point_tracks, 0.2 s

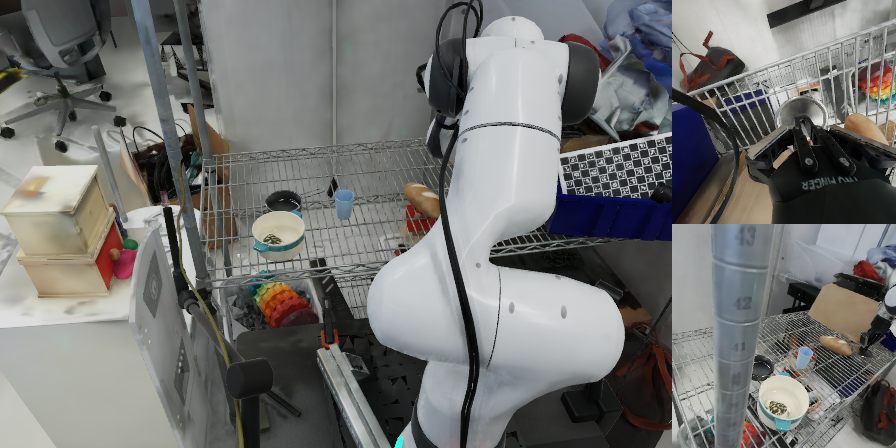R 349 -28 1317, 0 71 70, -99 -9 9, 16. Camera 858, 0 -76 -64
0: (483.2, 176.2, 1.233)
1: (481.1, 213.5, 1.316)
2: (466.7, 212.3, 1.319)

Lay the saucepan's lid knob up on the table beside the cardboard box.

0: (483.0, 176.5, 1.229)
1: (477.5, 214.0, 1.312)
2: (469.5, 213.3, 1.314)
